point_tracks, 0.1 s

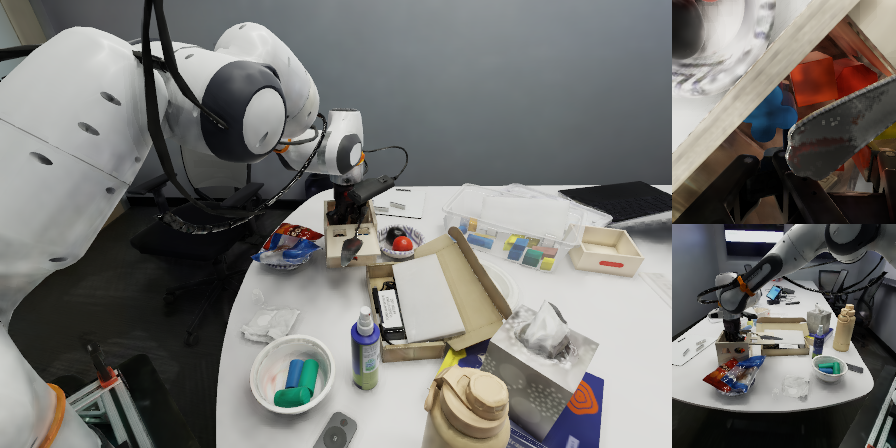R 36 26 951, 5 85 52, -71 40 -58, 46. Camera 602, -5 -84 -54
0: (347.1, 195.5, 0.889)
1: (356.1, 228.3, 0.970)
2: (340.4, 237.7, 0.932)

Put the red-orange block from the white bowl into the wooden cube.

0: (346.8, 195.4, 0.886)
1: (356.8, 227.6, 0.971)
2: (339.0, 238.4, 0.927)
